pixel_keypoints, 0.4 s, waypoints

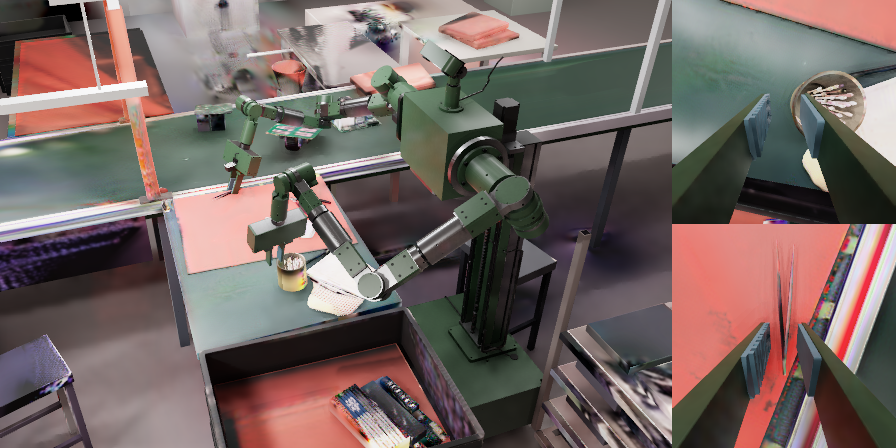R -355 -122 2329, -30 90 32, -63 -44 64, 24. L -170 93 1856, -13 67 73, 85 -31 44, 27. Camera 1233, 0 -83 -56

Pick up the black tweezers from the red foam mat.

R407399500399449503397446497 L443508501445548500433555502
